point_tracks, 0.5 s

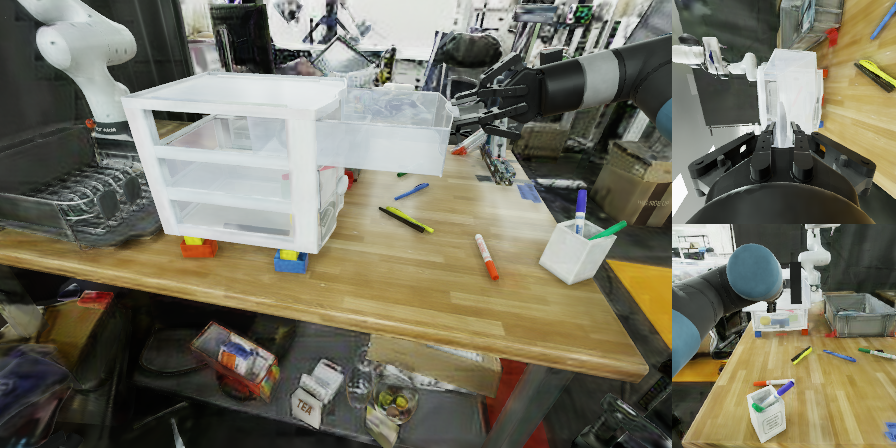R 212 -188 537, -94 13 30, 27 84 47, 24. Camera 423, 1 -84 -55
0: (547.9, 90.7, 0.501)
1: (463.5, 95.9, 0.527)
2: (465.8, 122.7, 0.548)

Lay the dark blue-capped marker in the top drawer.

0: (551.5, 90.9, 0.499)
1: (466.4, 92.8, 0.522)
2: (469.0, 125.8, 0.548)
